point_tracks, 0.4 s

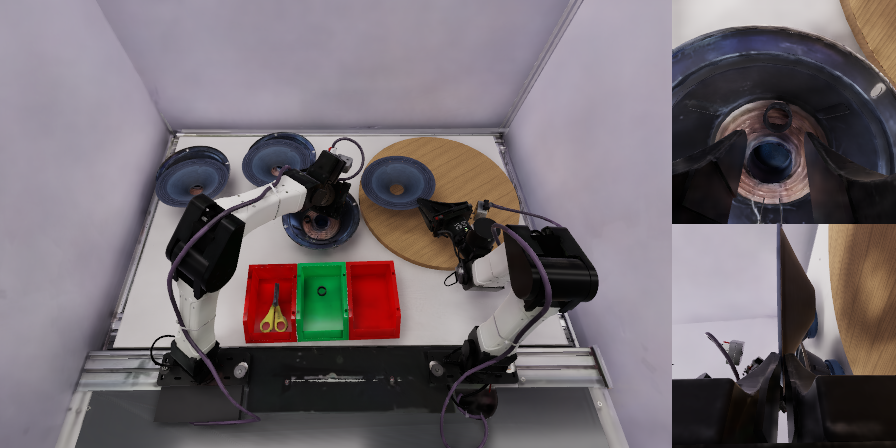R 227 -55 878, -36 -75 56, 5 58 81, 2. L -23 -43 937, 20 -3 98, 92 35 -17, 45. Camera 856, 0 -51 -86
0: (448.5, 238.5, 0.811)
1: (424.0, 200.2, 0.869)
2: (422.6, 205.6, 0.887)
10: (316.7, 207.8, 0.819)
11: (338.5, 212.6, 0.931)
12: (317.0, 204.6, 0.942)

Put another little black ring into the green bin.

0: (448.4, 238.6, 0.811)
1: (423.9, 200.5, 0.870)
2: (422.7, 205.3, 0.886)
10: (316.9, 207.8, 0.833)
11: (340.1, 211.7, 0.943)
12: (319.1, 203.7, 0.956)
